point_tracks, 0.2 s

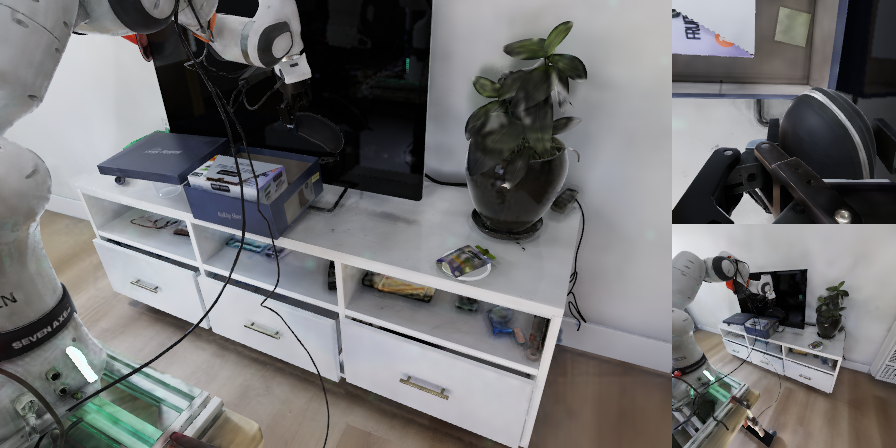R -100 -275 1254, 9 67 74, 39 -71 59, 68. Camera 700, -7 -84 -54
0: (292.5, 84.6, 1.165)
1: (292.6, 133.1, 1.228)
2: (306.5, 114.7, 1.280)

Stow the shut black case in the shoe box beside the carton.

0: (286.9, 78.2, 1.180)
1: (288.2, 121.3, 1.258)
2: (296.9, 111.6, 1.285)
